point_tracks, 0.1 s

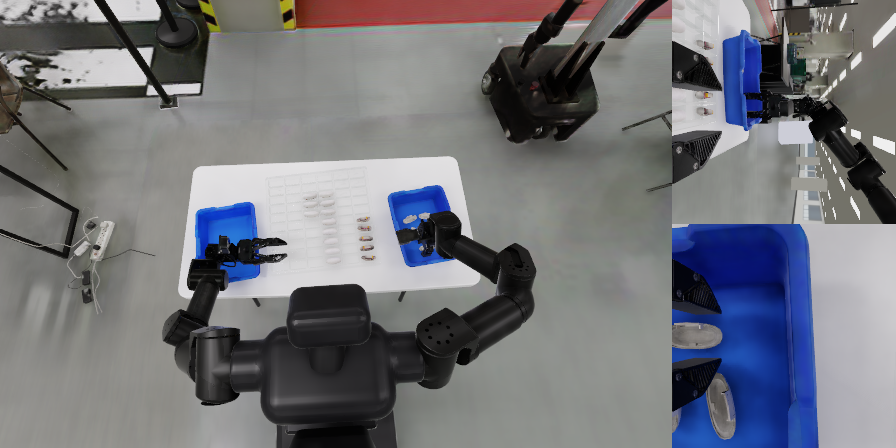R 348 95 1355, 6 36 93, -17 -91 37, 40. L -185 90 1203, 100 -6 2, 7 93 -36, 37. Camera 1328, 0 -37 -93
0: (428.6, 237.9, 1.243)
1: (424.9, 254.7, 1.344)
2: (420.9, 240.6, 1.366)
10: (250.3, 251.5, 1.200)
11: (284.2, 257.0, 1.193)
12: (284.0, 241.8, 1.213)

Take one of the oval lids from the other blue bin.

0: (428.2, 238.5, 1.250)
1: (424.6, 255.3, 1.350)
2: (420.6, 240.9, 1.373)
10: (250.3, 251.5, 1.200)
11: (284.2, 257.1, 1.192)
12: (284.0, 241.7, 1.213)
